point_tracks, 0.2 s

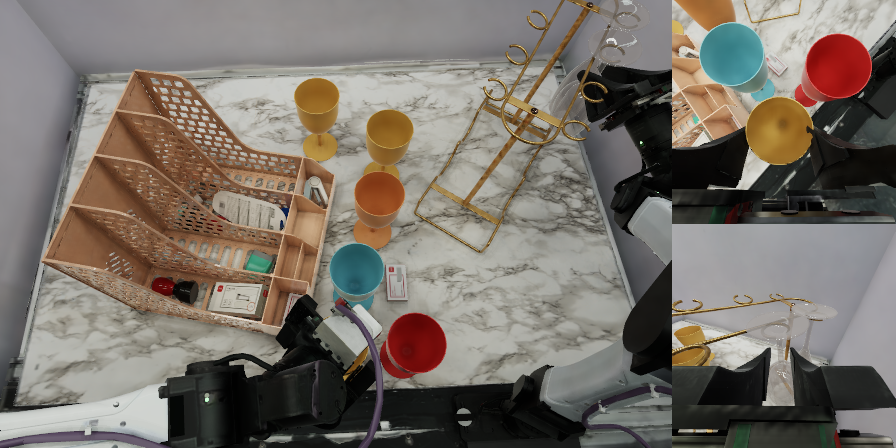R 399 -229 650, -38 -91 15, 92 -37 9, 29. L 3 179 629, 56 -26 78, 70 66 -28, 84. Camera 797, -1 -40 -92
0: (639.0, 142.4, 0.631)
1: (586.1, 77.8, 0.648)
2: (614.1, 66.9, 0.652)
10: (283.8, 393.7, 0.535)
11: (363.3, 373.6, 0.614)
12: (313.7, 321.1, 0.644)

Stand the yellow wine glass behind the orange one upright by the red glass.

0: (638.9, 142.5, 0.631)
1: (594.4, 74.6, 0.649)
2: (605.9, 70.1, 0.651)
10: (283.9, 393.6, 0.535)
11: (364.3, 374.6, 0.614)
12: (312.9, 320.2, 0.644)
